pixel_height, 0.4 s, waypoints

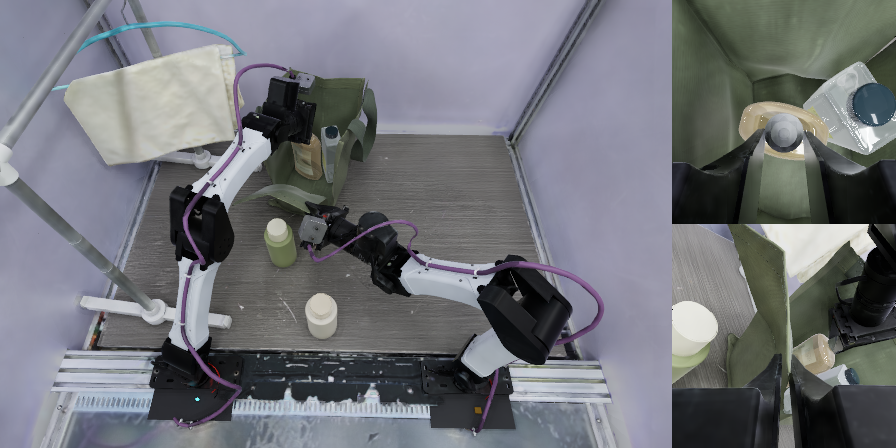R -60 683 456, -84 -1 54, 38 -73 57, 6. L -84 723 729, 26 58 77, 95 0 -32, 33. Camera 909, 0 86 52, 100 0 0

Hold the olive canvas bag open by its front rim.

R307208224499500501527 L303133180498500501522
